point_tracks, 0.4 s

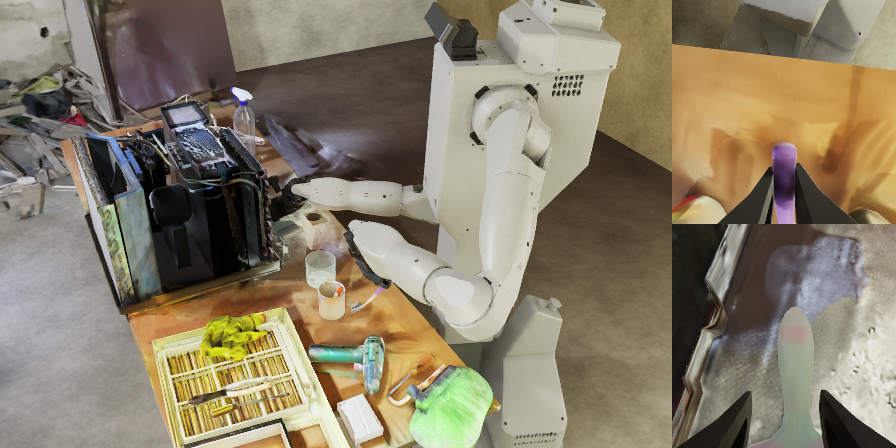R -205 -33 2337, -42 32 85, 78 -35 52, 41. L 133 163 1899, 34 63 70, 54 48 -69, 13. Camera 1340, 0 -83 -56
0: (287.3, 201.4, 2.235)
1: (266.8, 217.1, 2.321)
2: (281.9, 210.8, 2.353)
10: (371.7, 257.9, 1.815)
11: (388.8, 287.4, 1.888)
12: (381.7, 281.0, 1.910)

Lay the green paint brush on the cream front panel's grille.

0: (287.3, 201.4, 2.235)
1: (266.6, 217.2, 2.321)
2: (282.1, 210.7, 2.353)
10: (340.8, 244.5, 1.781)
11: (367.6, 255.9, 1.871)
12: (362.2, 252.7, 1.883)
